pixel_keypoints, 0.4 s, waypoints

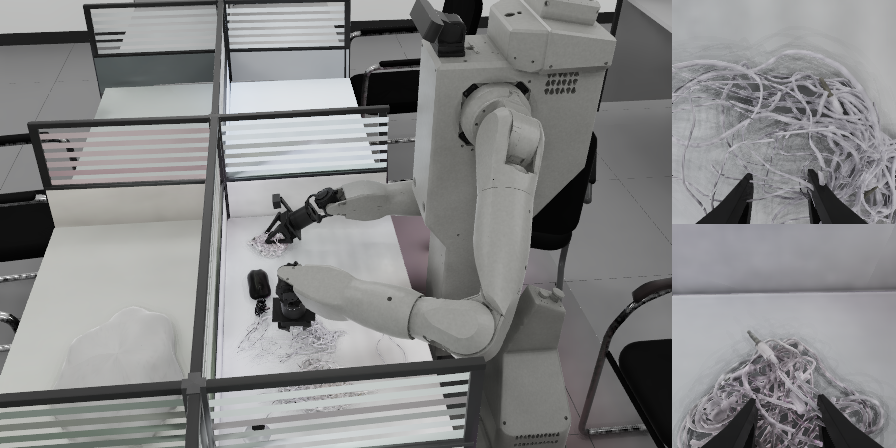R -196 37 2182, -85 47 23, -8 -55 83, 36. L -98 254 1840, 2 59 81, 100 -3 0, 33. Camera 1290, 0 -83 -56

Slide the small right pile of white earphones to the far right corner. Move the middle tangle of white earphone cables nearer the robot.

R460484506425517511426504507 L454586479466624481448624481
